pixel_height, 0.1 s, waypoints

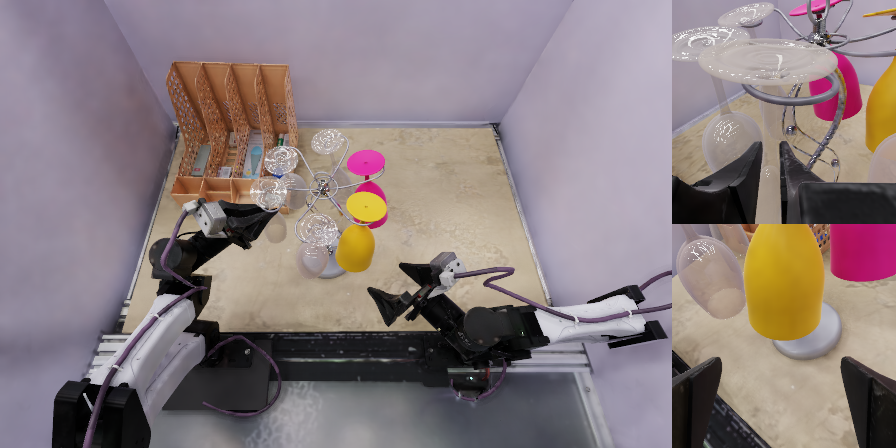R 111 627 224, -65 7 75, 75 21 63, 88. L -136 576 357, 80 -25 55, 58 9 -81, 11. Camera 856, 0 87 48, 100 0 0

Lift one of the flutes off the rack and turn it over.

R390278228499501499501 L273203288501497497489
